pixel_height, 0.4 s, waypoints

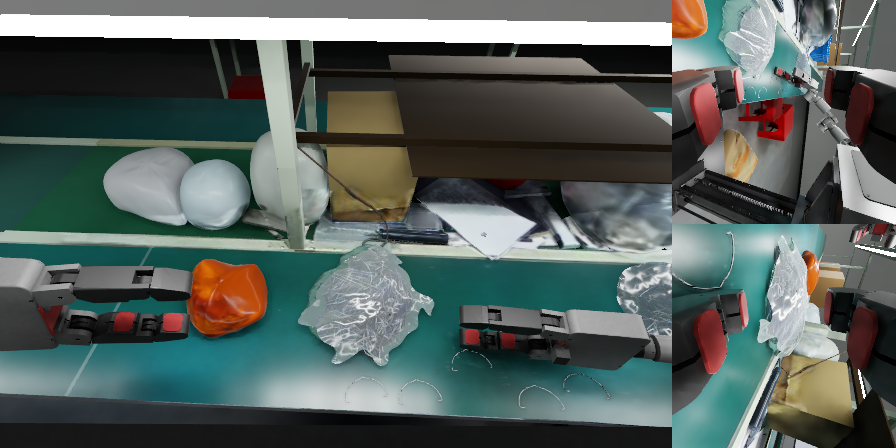R 288 669 321, -94 25 24, -27 -96 -4, 106. L -259 483 269, 93 33 19, 33 -94 1, 106. Base. Head 0 46. Camera 741, 0 72 69, 100 0 0

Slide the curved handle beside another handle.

R466331073500498500501 L181308258500500500500 B500500500
